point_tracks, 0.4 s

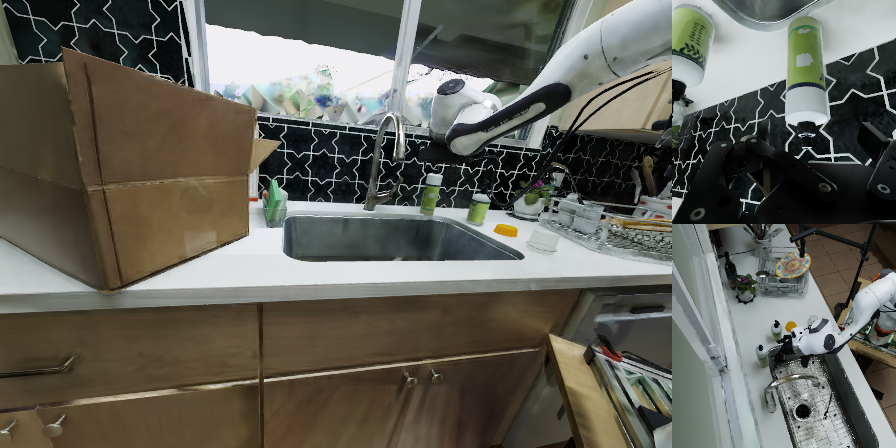R 403 -223 922, 26 44 86, -90 -22 38, 88. Camera 510, 10 -94 -33
0: (441.1, 146.1, 0.819)
1: (451.9, 169.9, 0.901)
2: (423.0, 166.4, 0.943)

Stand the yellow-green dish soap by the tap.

0: (440.2, 146.5, 0.822)
1: (450.9, 170.2, 0.904)
2: (422.2, 166.6, 0.946)
